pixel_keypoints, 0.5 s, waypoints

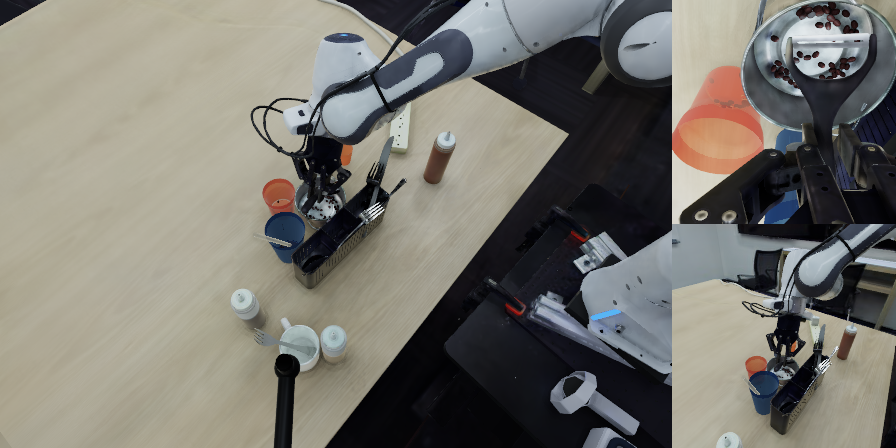R -44 -64 955, -17 74 65, 88 41 -23, 22. Camera 921, 0 -45 -89

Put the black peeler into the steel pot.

R487400527475462523482468529
